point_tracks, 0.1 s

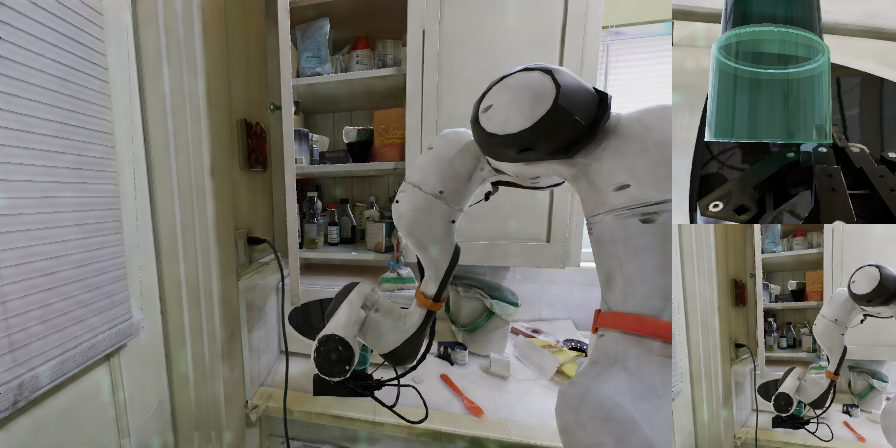R 17 332 734, 7 34 94, -100 2 6, 6. Camera 552, -1 -99 -11
0: (339.9, 342.5, 0.621)
1: (346.4, 338.2, 0.733)
2: (337.6, 338.1, 0.735)

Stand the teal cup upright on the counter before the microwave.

0: (339.9, 342.5, 0.621)
1: (350.2, 338.3, 0.732)
2: (333.8, 338.1, 0.735)
